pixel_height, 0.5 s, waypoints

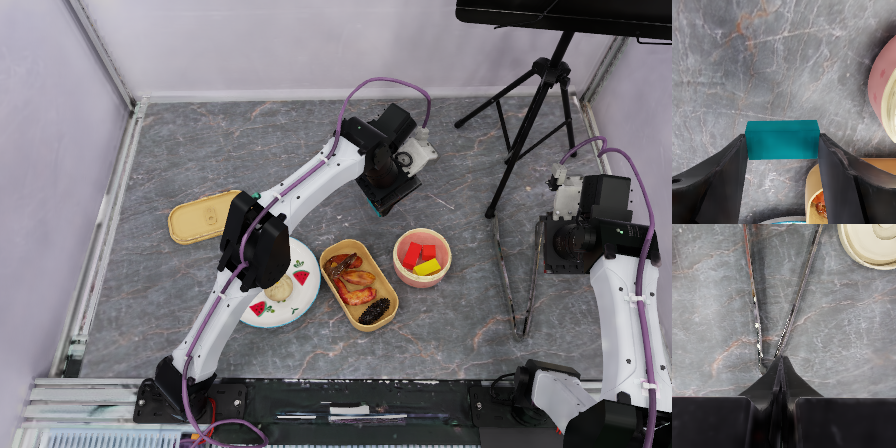R 348 813 379, 1 88 47, 100 0 -1, 0. L 65 891 561, 30 93 19, 49 2 -87, 49. Camera 969, -3 87 49, 100 3 0

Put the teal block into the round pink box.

R549262157500500500500 L422237106497500500456
